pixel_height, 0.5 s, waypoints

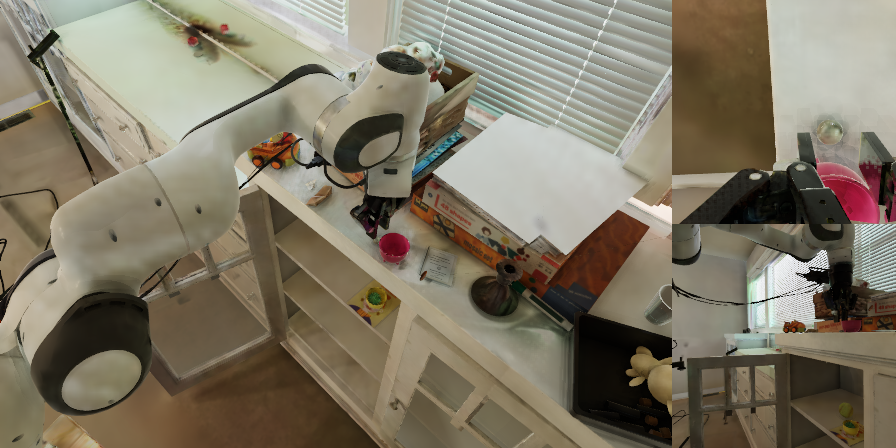R 81 651 525, -1 100 -3, 74 3 67, 30. Camera 1081, 0 77 63, 100 0 0

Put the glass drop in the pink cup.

R376239394502498498499
